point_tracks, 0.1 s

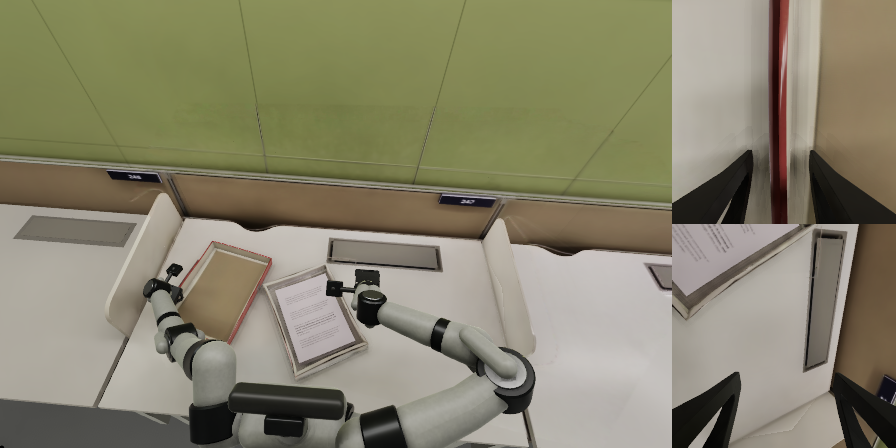R 84 191 1006, 2 13 99, 7 -99 13, 67. L -617 282 1322, 7 37 93, 95 25 -17, 40. Camera 1244, 2 -63 -78
0: (367.7, 291.8, 0.887)
1: (363.7, 303.9, 1.001)
2: (365.5, 274.2, 1.012)
10: (159.5, 291.0, 1.210)
11: (183.3, 299.0, 1.317)
12: (169.8, 294.6, 1.327)

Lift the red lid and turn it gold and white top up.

0: (367.7, 291.8, 0.887)
1: (363.7, 304.2, 1.000)
2: (365.5, 273.9, 1.012)
10: (159.6, 291.1, 1.210)
11: (183.1, 299.0, 1.317)
12: (170.1, 294.7, 1.327)
